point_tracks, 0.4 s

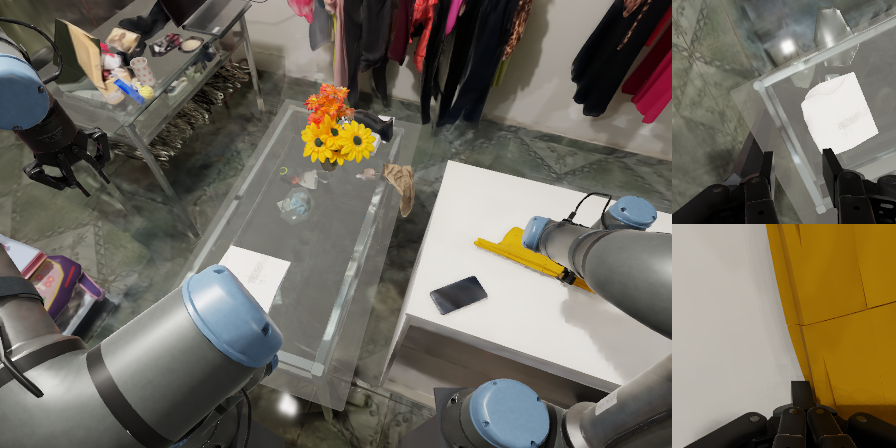R 618 147 1015, 2 56 83, 67 -63 40, 0. L -456 -76 699, 2 57 82, 65 -63 42, 36. Camera 1031, -2 -56 -83
0: (586.1, 256.4, 0.915)
1: (560.9, 280.3, 1.011)
2: (564.0, 275.2, 1.019)
10: (51.9, 135.0, 0.601)
11: (107.1, 175.1, 0.711)
12: (79.7, 192.6, 0.688)

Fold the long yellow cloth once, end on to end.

0: (586.0, 255.5, 0.920)
1: (560.9, 279.3, 1.015)
2: (564.0, 274.3, 1.023)
10: (52.0, 135.0, 0.600)
11: (107.1, 175.1, 0.711)
12: (79.8, 192.5, 0.688)
